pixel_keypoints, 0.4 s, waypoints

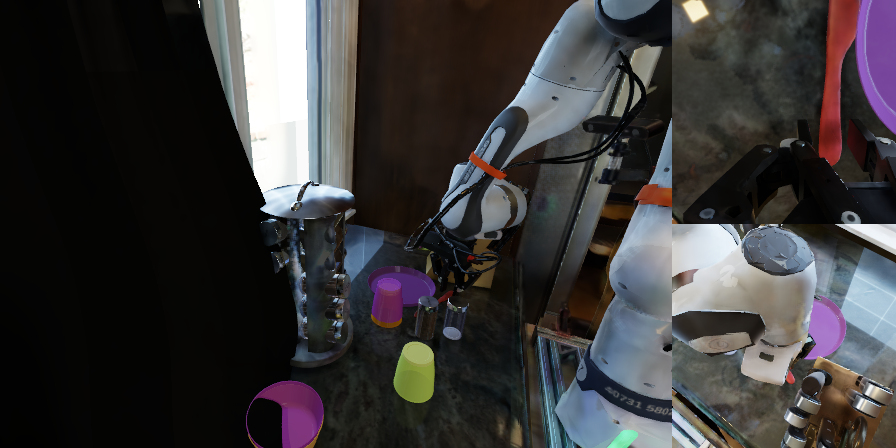R 305 178 875, -2 92 39, -60 -32 73, 31. Camera 532, 1 -92 -40

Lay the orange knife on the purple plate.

R618543508621609505602594511
